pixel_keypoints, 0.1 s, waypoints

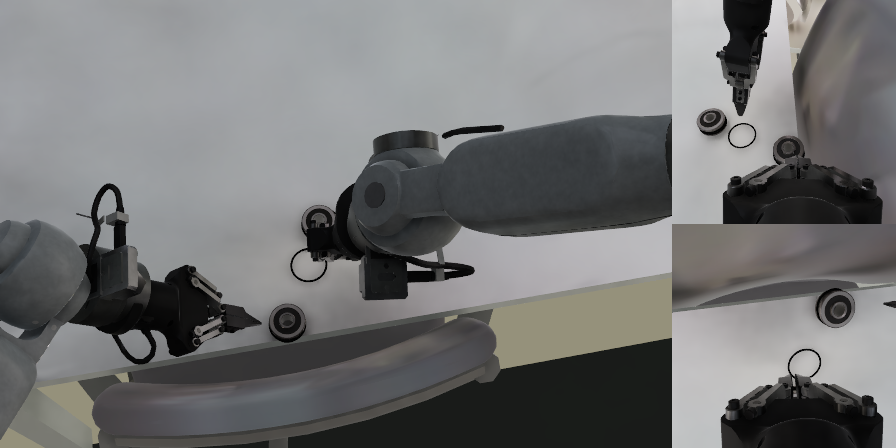R -9 36 1117, -23 18 96, -97 3 -24, 6. L -90 110 1058, 67 20 72, 11 92 -37, 0. Camera 1083, 0 -38 -93

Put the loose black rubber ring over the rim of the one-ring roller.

R524520509508548508483548506 L334626500
